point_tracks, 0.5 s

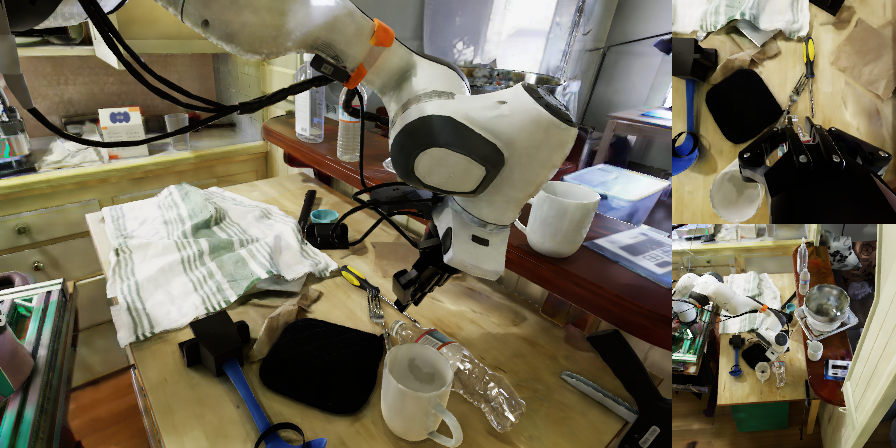R 113 118 613, -28 68 67, 79 -22 56, 28. Camera 467, 4 -89 -46
0: (445.2, 250.8, 0.533)
1: (398.0, 305.3, 0.600)
2: (419.2, 295.2, 0.627)

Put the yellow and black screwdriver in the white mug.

0: (459.8, 262.2, 0.559)
1: (404.8, 301.7, 0.635)
2: (424.1, 290.9, 0.663)
